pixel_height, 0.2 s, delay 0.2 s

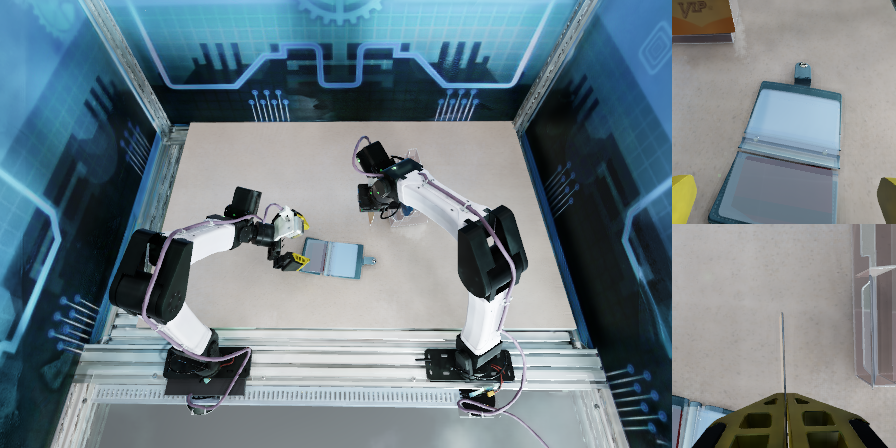R 86 843 541, -12 93 35, 99 10 10, 0. L -87 864 439, 86 51 4, 6 -1 -100, 93. Camera 953, -1 87 50, 100 1 0

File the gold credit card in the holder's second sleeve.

R361215129502503554499 L305243090500500500501
